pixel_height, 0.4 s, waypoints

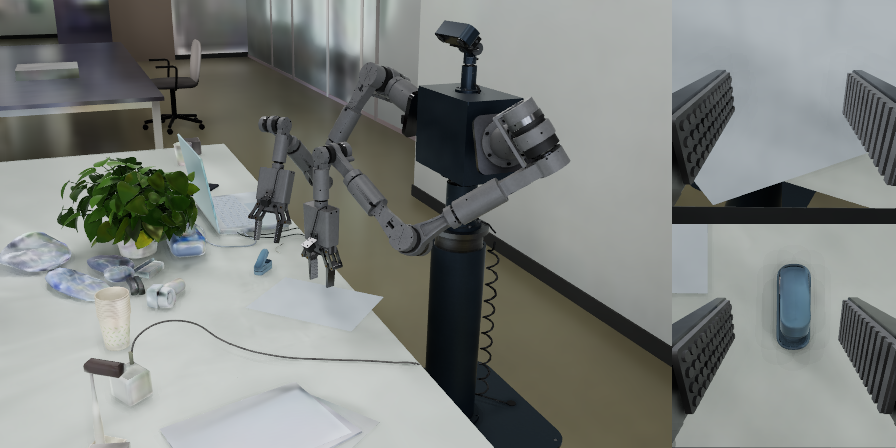R -196 742 1922, -15 93 -34, -91 0 41, 54. L -37 770 1700, 0 100 0, -65 0 76, 57. Camera 840, 0 34 94, 100 0 0

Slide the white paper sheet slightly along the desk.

R265258033500500500497 L322295025500500500477
